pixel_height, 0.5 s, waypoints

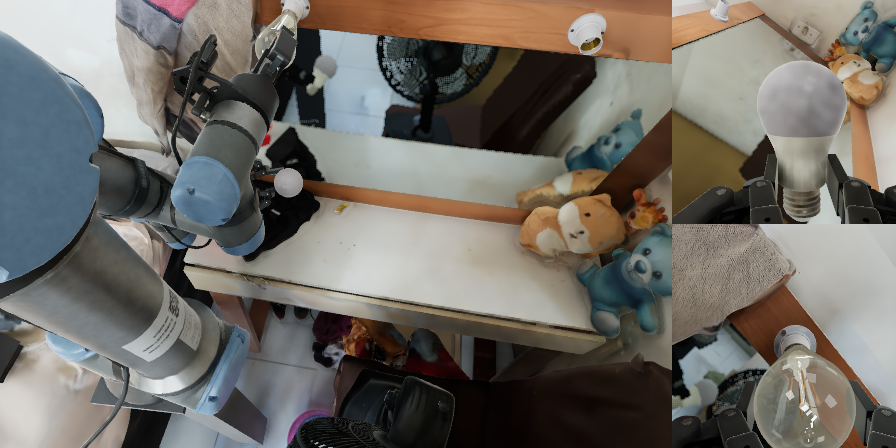R -98 346 585, 19 -4 98, 62 -77 -15, 63. L -125 640 565, 98 -3 20, 14 82 -55, 35. Camera 913, -1 82 57, 100 1 0

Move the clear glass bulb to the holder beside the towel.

R276046567509498547461 L281179273499500500465
